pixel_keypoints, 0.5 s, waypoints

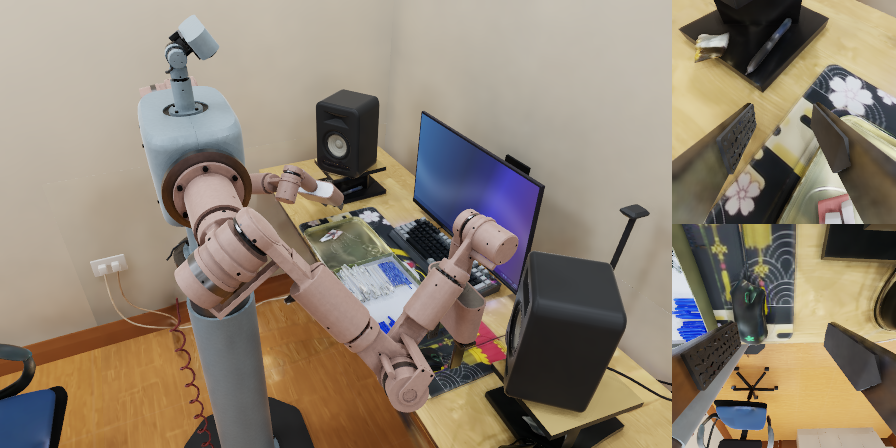R 237 271 1054, -1 84 55, 38 51 -77, 82. L -9 -70 1692, 36 26 89, 88 22 -42, 53. Camera 953, 0 -83 -56

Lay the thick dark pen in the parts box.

R616624499 L473455538501459529485451533
